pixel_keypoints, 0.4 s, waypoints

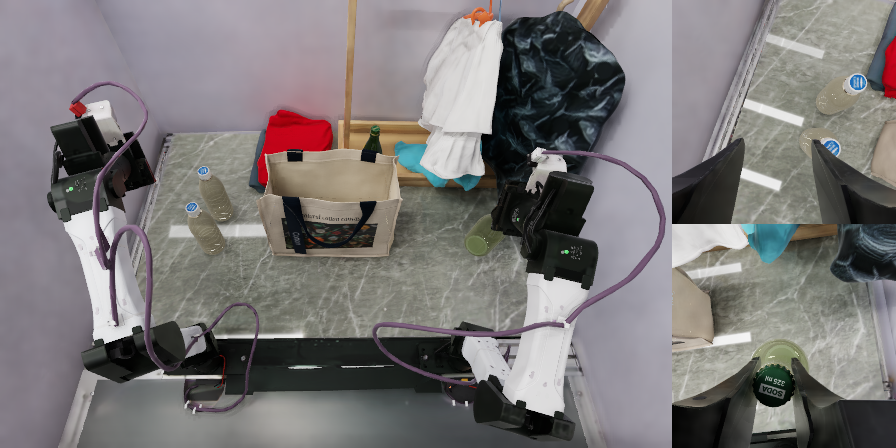R 342 -25 761, 6 -42 91, 99 13 -1, 28. L -420 -104 763, -29 -37 88, 94 -30 19, 55. Camera 961, 1 -51 -86

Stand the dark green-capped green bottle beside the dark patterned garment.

R693547656681510632689514629 L283450500317416501275433499
